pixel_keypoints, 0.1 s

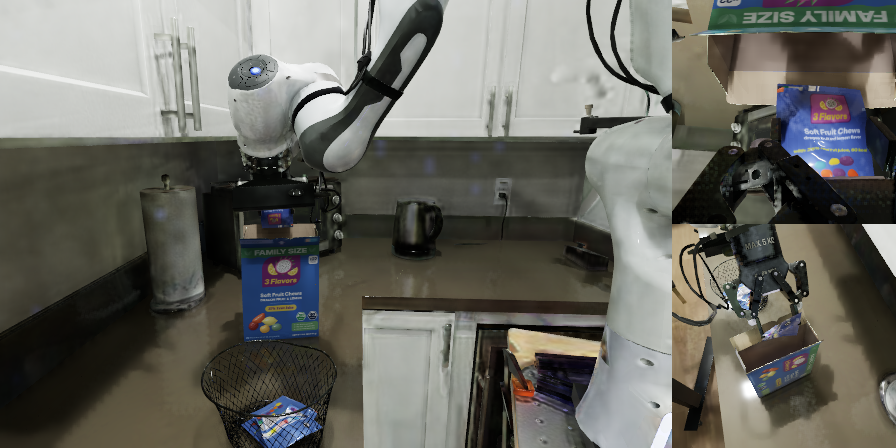R -127 -30 810, -4 53 85, -99 6 -9, 63. Camera 447, 0 -97 -23

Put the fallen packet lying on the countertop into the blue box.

R437451508451501504432503508
